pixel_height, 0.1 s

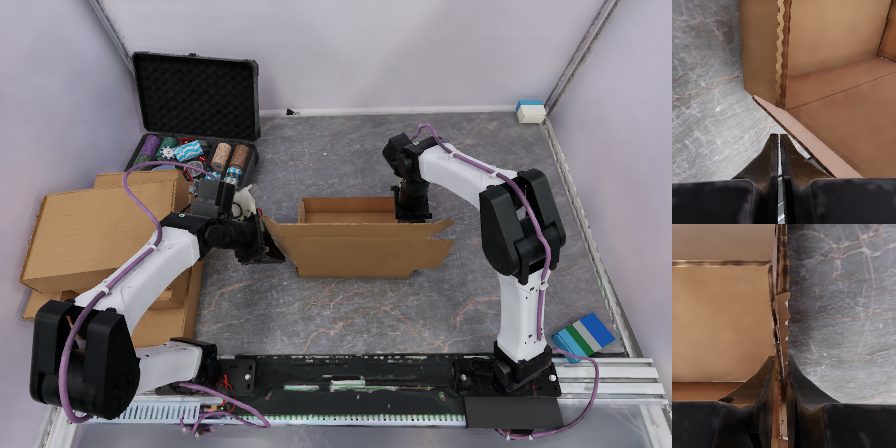R 145 809 427, 1 100 0, 100 -1 -2, 8. L -145 746 344, 55 78 29, 81 -59 4, 0. Camera 852, -3 87 49, 100 3 0

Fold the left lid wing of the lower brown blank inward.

R408233043500500500492 L288250109501503492500
